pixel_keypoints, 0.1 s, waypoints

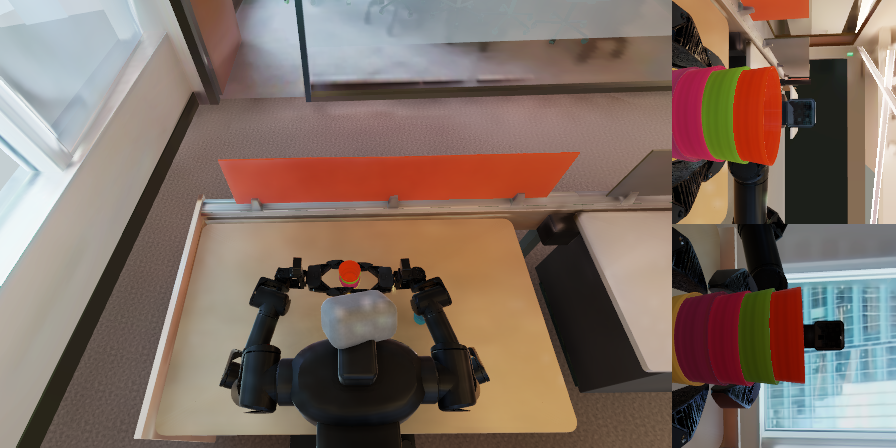R 42 206 1257, -100 1 0, -1 -83 56, 75. L 61 194 1240, 100 -2 -2, 1 84 -54, 75. Camera 1430, -2 -55 -84

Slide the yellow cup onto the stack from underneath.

R544583501512594510511573492 L484581499517601495516558503
